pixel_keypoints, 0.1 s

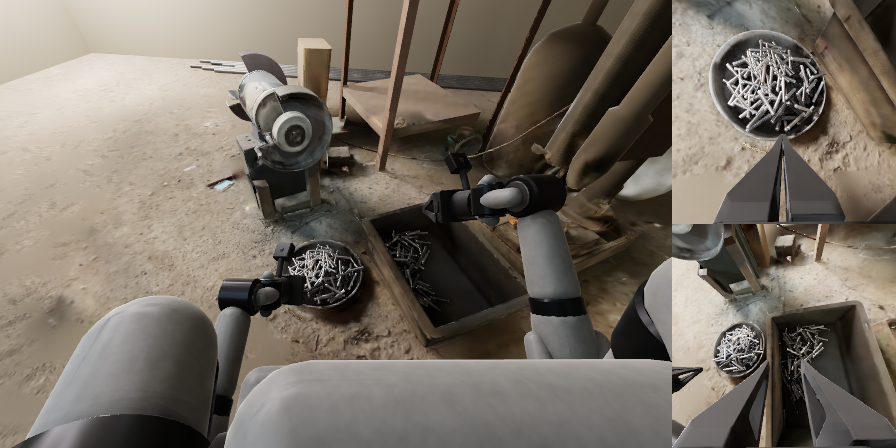R 231 -36 652, -31 3 95, 95 -7 32, 38. L -91 166 715, 37 15 91, 93 -3 -37, 0. Base. Camera 748, 0 -69 -72

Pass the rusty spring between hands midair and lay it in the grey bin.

R634473502581481495603480502 L439598489473591486463590492
